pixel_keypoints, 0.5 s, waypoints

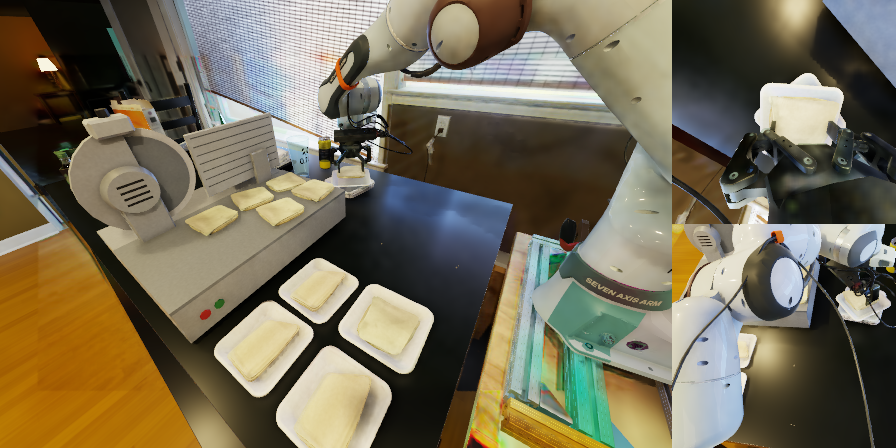R 56 -191 919, 5 83 56, -100 6 0, 84. Camera 473, -4 -80 -59

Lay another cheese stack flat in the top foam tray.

R514385519526430520502433520
